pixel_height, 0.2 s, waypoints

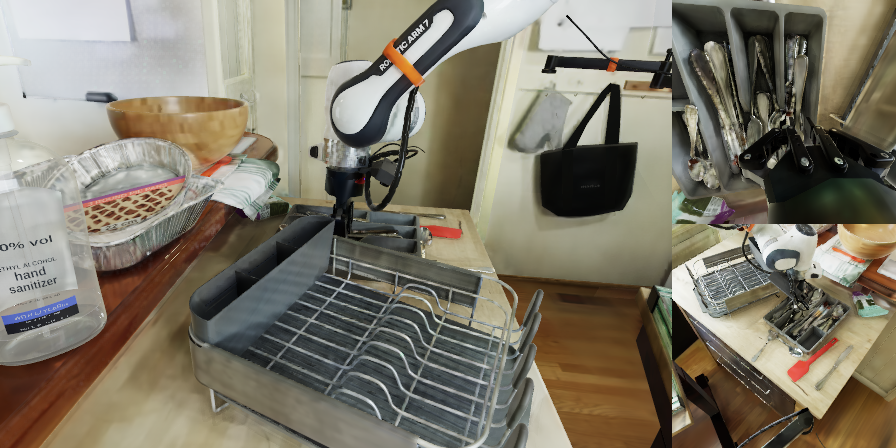R 25 399 732, -1 99 -13, -17 -13 -98, 22. Camera 451, 1 43 90, 100 -3 0

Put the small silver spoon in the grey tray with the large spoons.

R347230095499498502506
